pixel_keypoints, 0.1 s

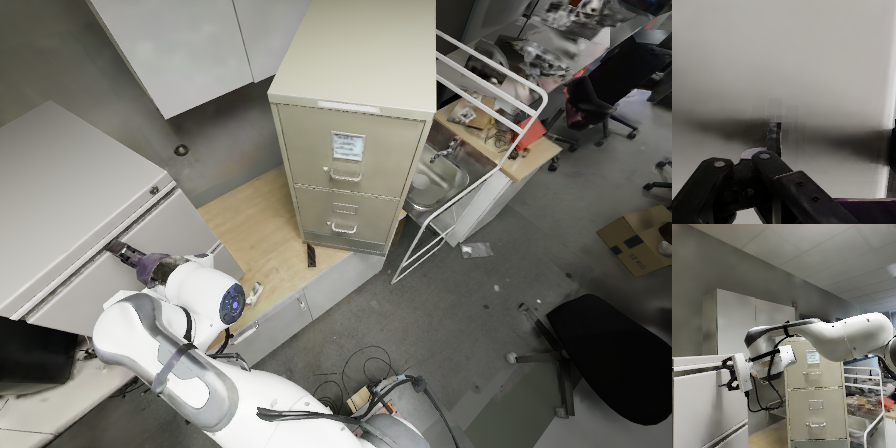R -483 70 645, -88 -21 43, -23 -59 -77, 64. Camera 1178, 0 -51 -86

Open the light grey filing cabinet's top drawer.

R341588525322579524297556537
